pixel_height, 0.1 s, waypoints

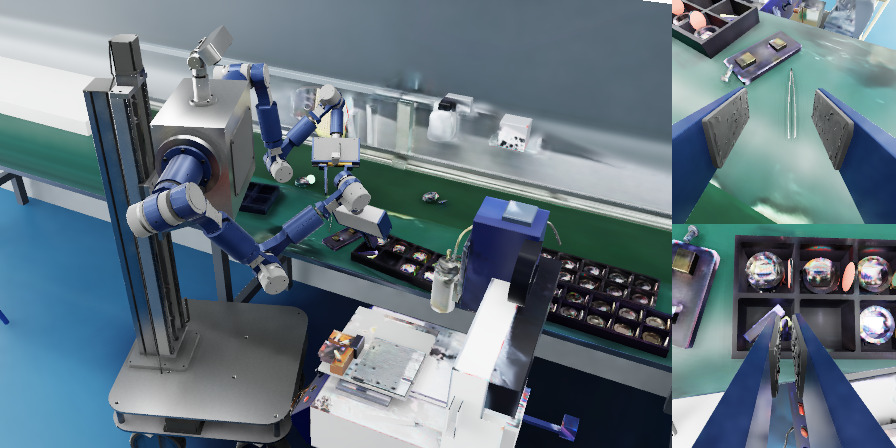R 104 1164 1614, 28 89 37, 83 -3 -55, 8. L -3 1160 1886, -2 64 -77, -100 0 3, 50. Camera 1296, 0 56 83, 100 0 0

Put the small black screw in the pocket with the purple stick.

R368229154509505497496 L335191136500500501501
